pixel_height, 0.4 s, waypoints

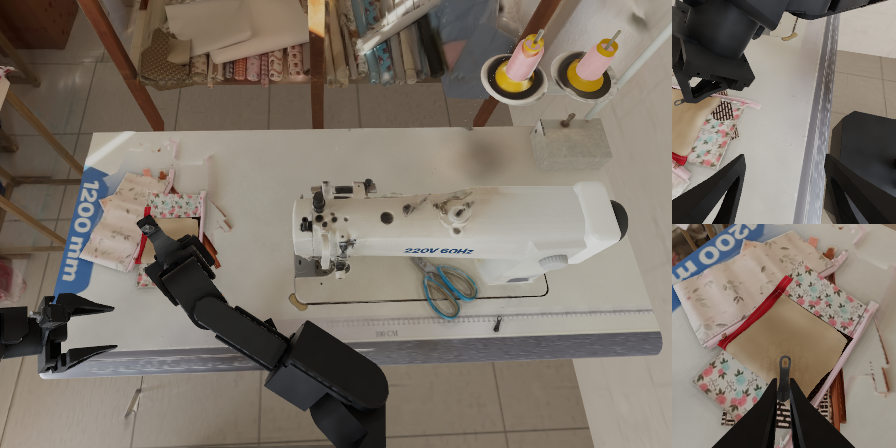R -290 766 268, -45 71 54, 77 0 64, 9. L -356 707 114, 75 62 21, 27 0 -96, 61. Base. Camera 827, 3 92 40, 100 -3 0

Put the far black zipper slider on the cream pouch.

R165244055500498499491 L104337122501507499501 B500500500
